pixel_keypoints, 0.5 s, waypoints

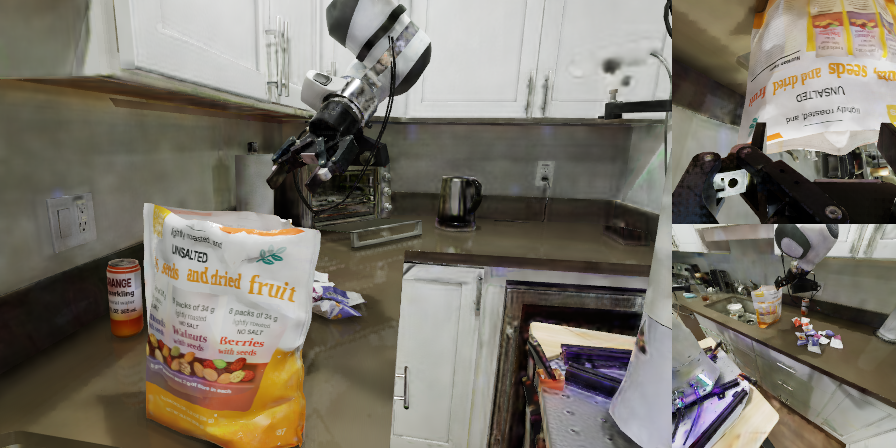R -72 -56 601, -49 76 -42, 75 13 -64, 83. Camera 366, 1 -98 -21

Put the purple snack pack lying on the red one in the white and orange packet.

R486396597444478659477491654
